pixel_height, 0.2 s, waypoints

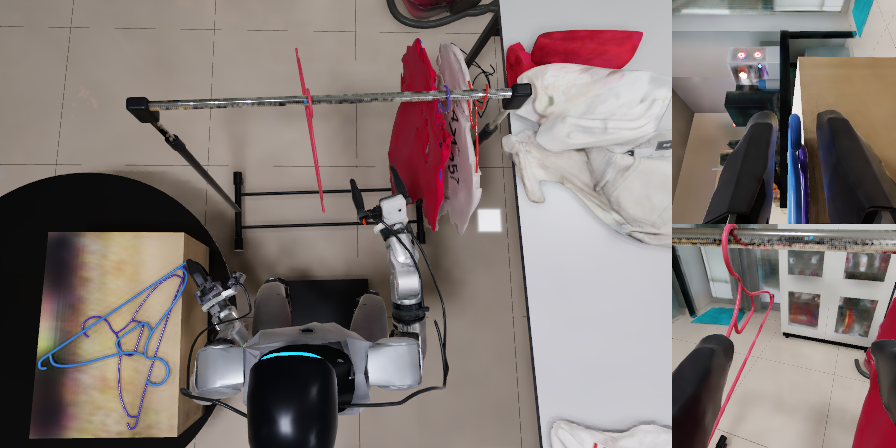R 107 955 270, -32 9 94, 95 2 32, 77. L -304 1145 109, -56 0 83, 0 100 -1, 19. Camera 1863, 3 98 18, 100 -3 0

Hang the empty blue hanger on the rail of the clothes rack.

R374178908 L193264717500499499481
